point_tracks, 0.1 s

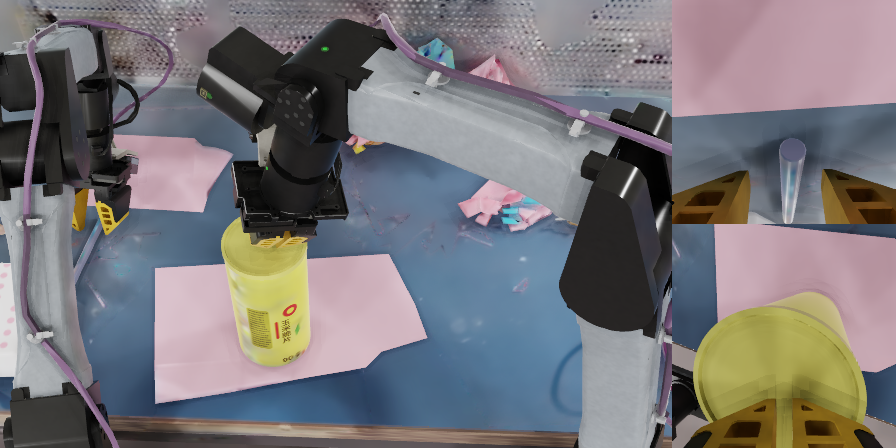R -64 12 760, -25 53 81, 95 -3 32, 3. L -329 -1 1013, -6 91 42, 99 11 -10, 32. Camera 779, 0 -66 -76
0: (298.3, 166.2, 0.662)
1: (262.4, 236.1, 0.756)
2: (284.6, 235.3, 0.763)
10: (87.9, 139.4, 0.963)
11: (113.0, 225.5, 1.010)
12: (76.6, 221.2, 1.016)

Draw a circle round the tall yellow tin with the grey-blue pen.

0: (301.5, 185.6, 0.680)
1: (275.0, 257.9, 0.772)
2: (297.1, 256.1, 0.779)
10: (87.9, 139.4, 0.963)
11: (101.7, 224.2, 1.012)
12: (87.7, 222.5, 1.014)
